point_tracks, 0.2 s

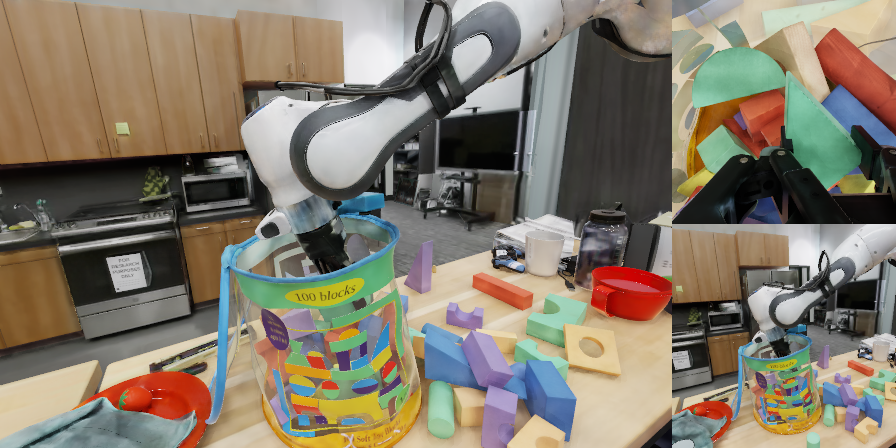R 28 132 551, 38 84 39, 52 15 -84, 46. Camera 437, -7 -96 -27
0: (324.8, 243.3, 0.504)
1: (341.6, 292.3, 0.579)
2: (362.8, 305.5, 0.523)

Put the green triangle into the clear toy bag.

0: (326.9, 245.9, 0.507)
1: (340.7, 290.3, 0.593)
2: (367.9, 309.0, 0.522)
